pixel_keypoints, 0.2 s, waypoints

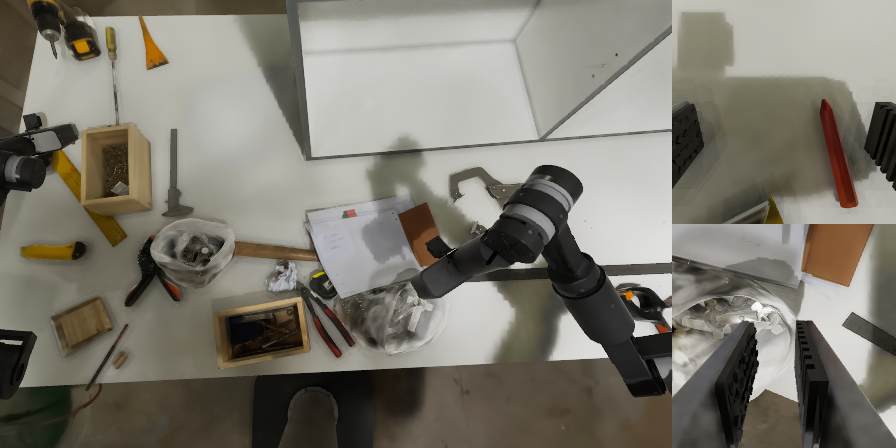R 189 89 682, -2 25 97, 85 -50 15, 17. L -686 -222 916, -18 -41 89, 97 -24 9, 77. Camera 870, 3 -25 -97

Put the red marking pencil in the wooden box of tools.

R625558499596580500610566499 L197382505241361504205373505
